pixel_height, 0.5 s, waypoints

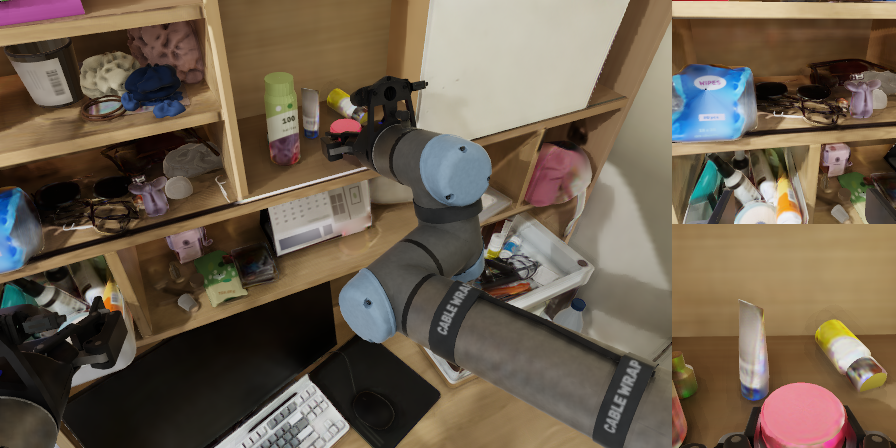R 15 407 688, -40 34 85, 90 1 43, 56. L -303 403 310, -28 30 91, 95 0 30, 87. Camera 1109, 0 66 75, 100 0 0

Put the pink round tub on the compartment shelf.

R344136697500501500517 L049320703499501500501
